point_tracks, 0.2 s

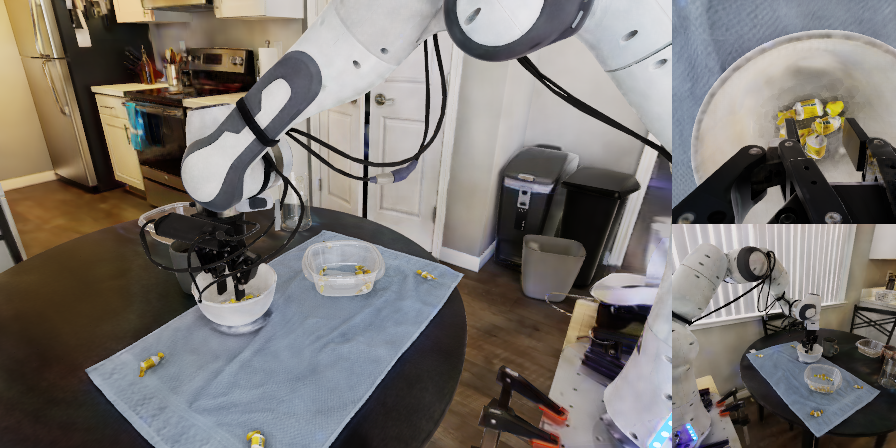R -202 128 789, -1 91 41, -90 -19 39, 36. Camera 502, -1 -91 -41
0: (224.9, 234.3, 0.739)
1: (243.0, 294.2, 0.778)
2: (219.5, 286.9, 0.800)

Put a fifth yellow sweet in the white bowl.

0: (239.0, 204.7, 0.726)
1: (258.8, 267.3, 0.761)
2: (235.6, 261.4, 0.785)
